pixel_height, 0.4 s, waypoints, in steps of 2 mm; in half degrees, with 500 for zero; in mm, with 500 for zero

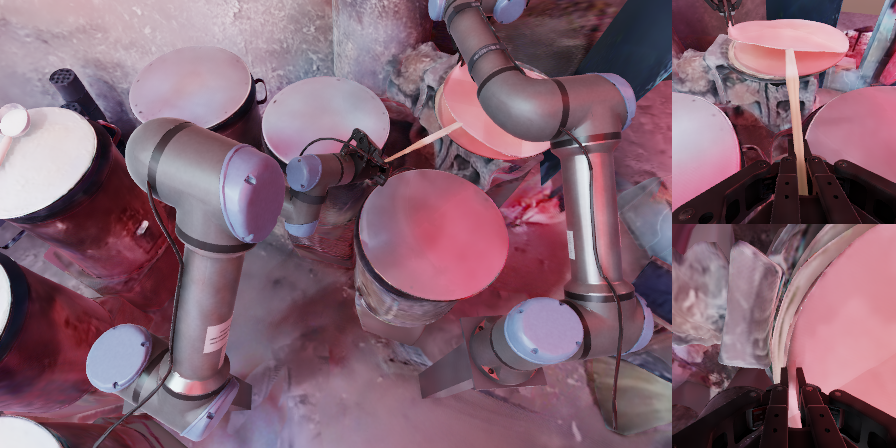R 395 857 1034, 0 100 0, 71 0 -70, 9. L 136 856 636, 69 54 48, 57 0 -82, 7. Camera 1715, 0 88 47, 100 0 0

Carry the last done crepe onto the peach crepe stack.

R460068415500500500491 L349185433498500503493
